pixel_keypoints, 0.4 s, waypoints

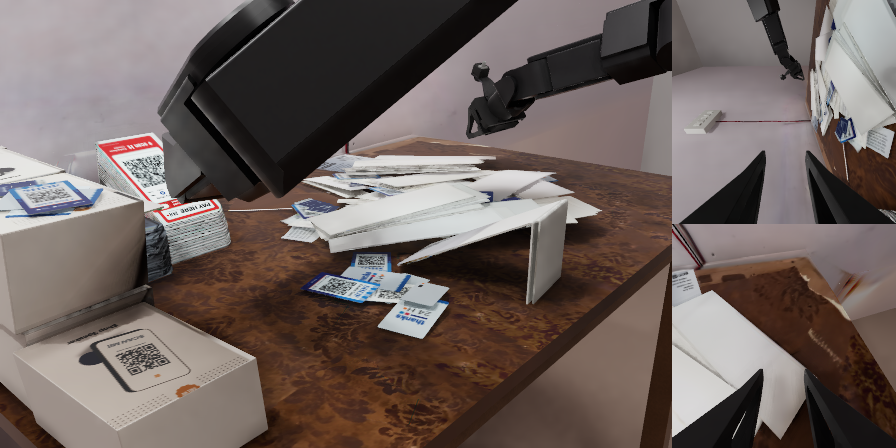R 301 -195 1423, -31 41 86, 88 -23 42, 41. L -64 -117 863, 55 -28 79, 1 94 33, 38. Camera 358, -1 -94 -33

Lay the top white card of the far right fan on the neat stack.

R686312491636371487668324504 L388391500451400501450328499
